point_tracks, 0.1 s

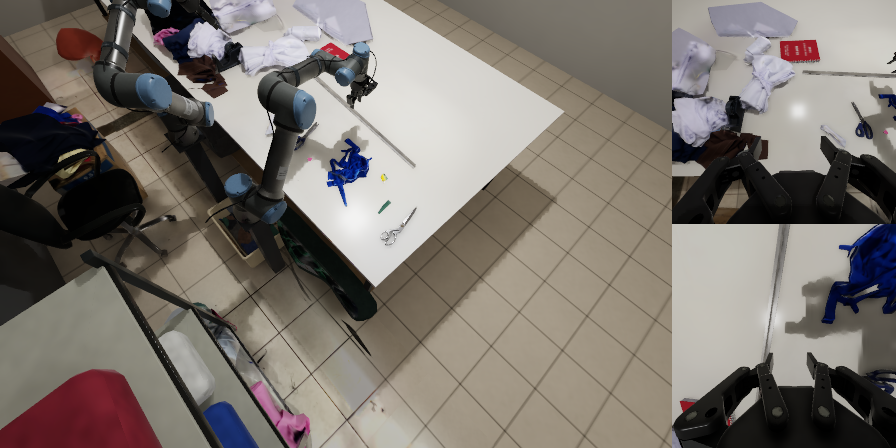R 102 -627 1593, -2 38 92, -64 70 -30, 54. L -570 -925 1415, 34 11 93, 67 67 -32, 88. Camera 1300, 2 -45 -89
0: (357.6, 85.0, 1.482)
1: (360.1, 99.4, 1.604)
2: (351.2, 107.7, 1.582)
10: (192.6, 3.9, 1.303)
11: (219.2, 29.5, 1.398)
12: (206.6, 18.8, 1.433)

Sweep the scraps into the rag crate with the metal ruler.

0: (362.1, 88.3, 1.544)
1: (363.6, 102.6, 1.666)
2: (354.1, 108.8, 1.645)
